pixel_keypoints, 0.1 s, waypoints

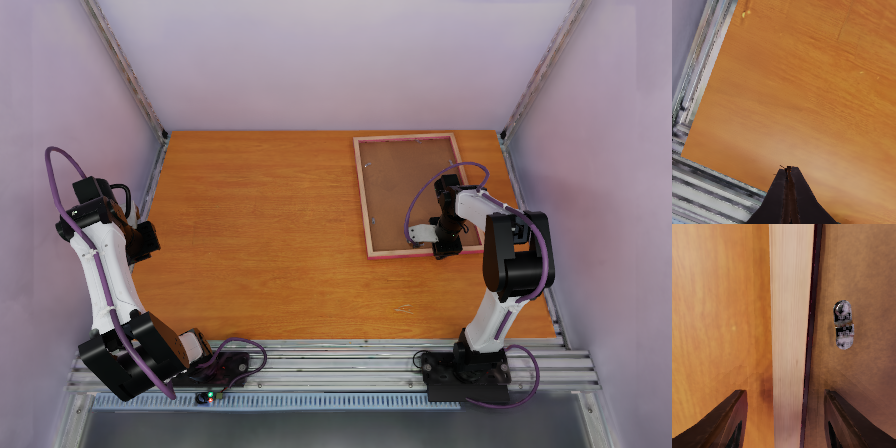R 278 69 1049, -1 52 85, -7 -85 52, 39. L -423 64 847, -11 29 95, 90 -37 22, 0. Camera 967, 1 -51 -86

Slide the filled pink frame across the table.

R612504500601542510600533490 L288522499315541499306546499
